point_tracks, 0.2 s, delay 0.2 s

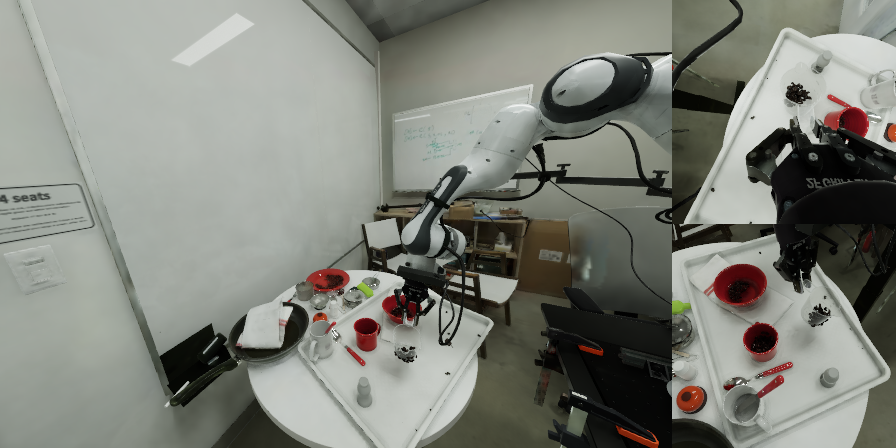R 240 316 687, -20 98 -6, -89 -16 42, 24. Camera 658, -7 -96 -26
0: (416.2, 284.2, 0.695)
1: (416.7, 323.2, 0.678)
2: (402.8, 318.5, 0.697)

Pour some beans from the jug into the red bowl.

0: (413.6, 289.0, 0.729)
1: (411.6, 326.9, 0.688)
2: (405.3, 325.0, 0.698)
